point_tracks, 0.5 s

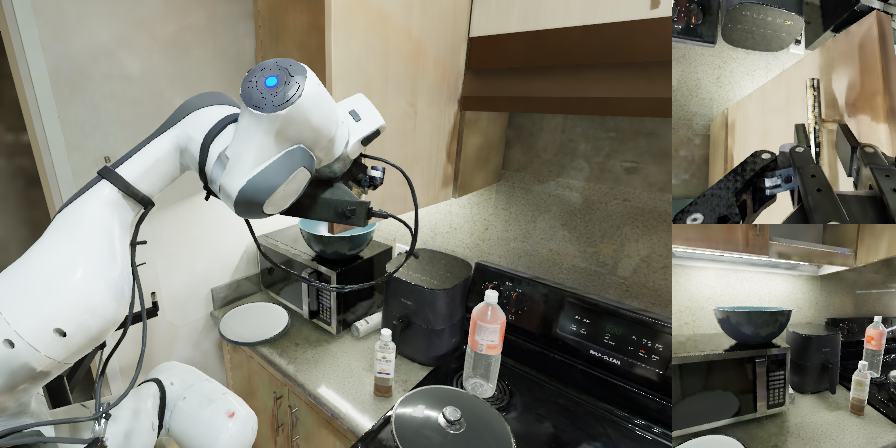R 39 -69 694, 31 21 93, -93 -14 34, 26. Camera 858, 0 -94 -33
0: (337.7, 163.3, 0.583)
1: (369.1, 188.0, 0.687)
2: (345.7, 185.4, 0.702)

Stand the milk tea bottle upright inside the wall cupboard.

0: (339.1, 193.6, 0.572)
1: (367.0, 228.9, 0.669)
2: (344.1, 223.2, 0.685)
